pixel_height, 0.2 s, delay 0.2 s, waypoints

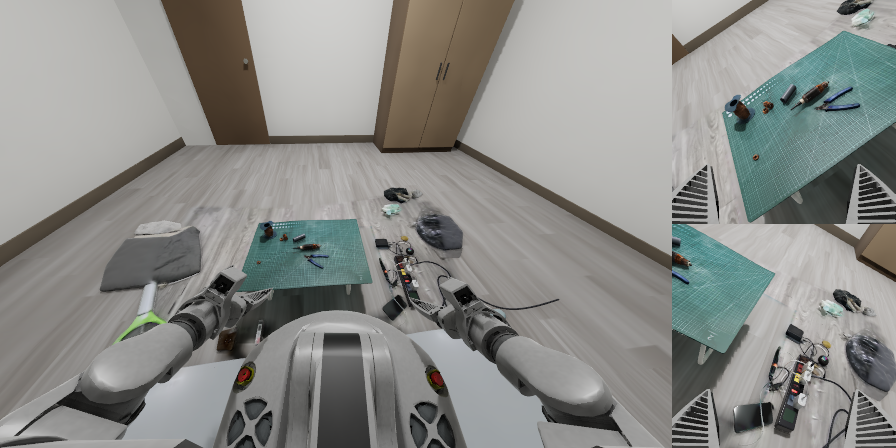R 296 513 292, 2 63 78, 86 -40 31, 119. L -242 494 309, 1 60 80, 86 40 -32, 119. Base. Camera 756, 1 66 75, 100 -2 0

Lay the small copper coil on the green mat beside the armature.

R431291243 L250280262 B528488495
